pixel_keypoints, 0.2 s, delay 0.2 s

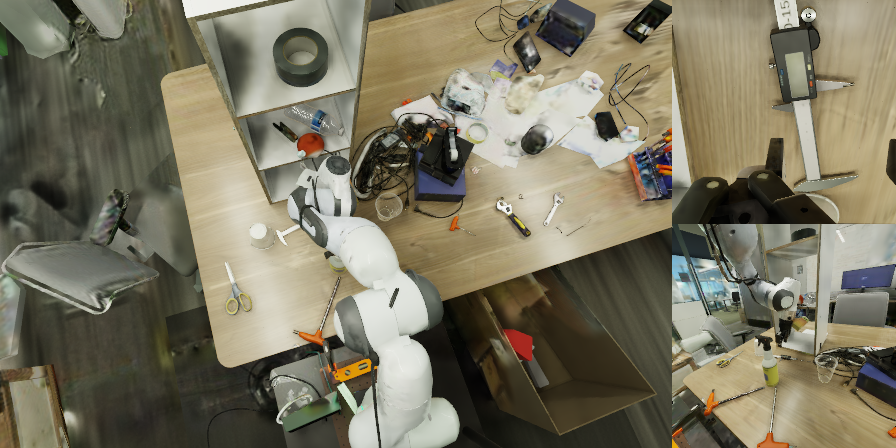R -77 -38 1370, -24 34 91, 31 91 -25, 56. Camera 1427, 2 -27 -96

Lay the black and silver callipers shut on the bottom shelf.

R484456511475466509484490512
